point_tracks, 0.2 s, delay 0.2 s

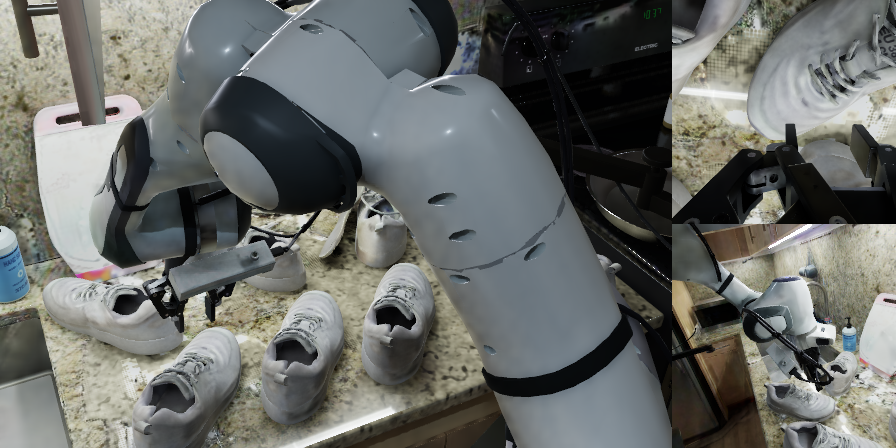R -208 138 1156, -9 77 63, -85 27 -45, 44. Camera 883, 0 -82 -57
0: (192.7, 256.9, 1.081)
1: (215.1, 311.0, 1.171)
2: (174.2, 325.1, 1.142)

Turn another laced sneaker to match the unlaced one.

0: (170.8, 226.7, 1.143)
1: (194.3, 285.7, 1.224)
2: (158.6, 302.2, 1.185)
